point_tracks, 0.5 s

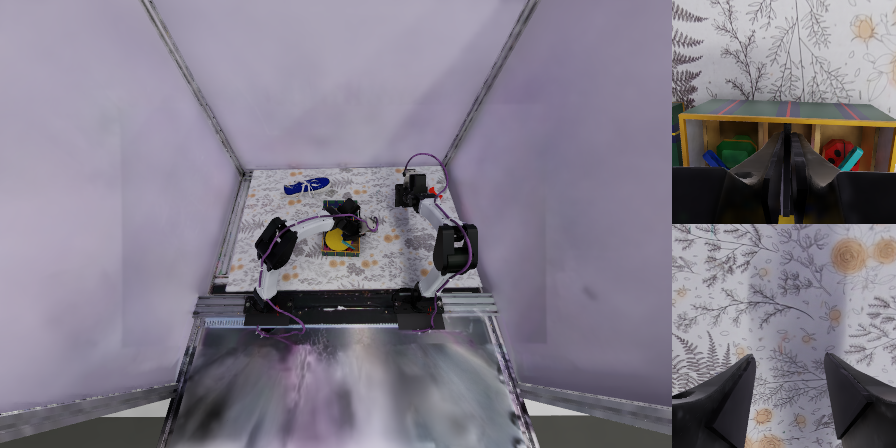R 309 -107 1031, -2 -25 97, 100 -5 1, 50. L 90 65 1003, 60 40 69, -3 87 -48, 4. Camera 958, -2 -50 -86
0: (411.1, 205.5, 0.915)
1: (394.6, 201.6, 1.031)
2: (409.5, 200.8, 1.031)
10: (340.3, 228.0, 0.920)
11: (355.9, 240.6, 0.997)
12: (355.8, 235.8, 1.009)

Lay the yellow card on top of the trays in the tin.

0: (411.1, 205.4, 0.915)
1: (394.6, 201.6, 1.031)
2: (409.5, 200.8, 1.031)
10: (340.1, 228.9, 0.926)
11: (355.5, 241.1, 1.004)
12: (355.4, 237.2, 1.014)
